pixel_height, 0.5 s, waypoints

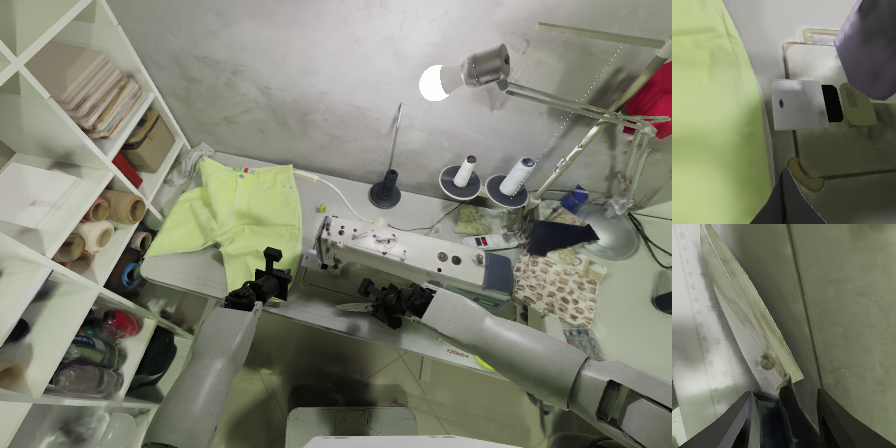R 117 951 265, -38 91 19, 46 1 89, 39. L -140 913 358, 40 65 65, 91 -20 -36, 0. Base. Head 0 60. Camera 990, 0 87 50, 100 0 0

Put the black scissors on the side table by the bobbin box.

R377309044500501500496 L288272080500499500500 B500500500
